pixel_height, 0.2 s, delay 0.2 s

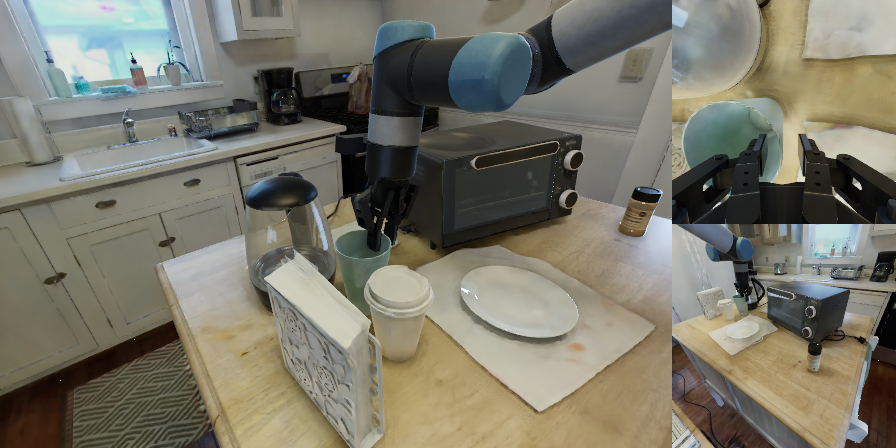R 60 278 468, -10 99 -7, 77 12 63, 29. Camera 400, -3 47 88, 100 6 0

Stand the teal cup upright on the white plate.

R382243113499500499471
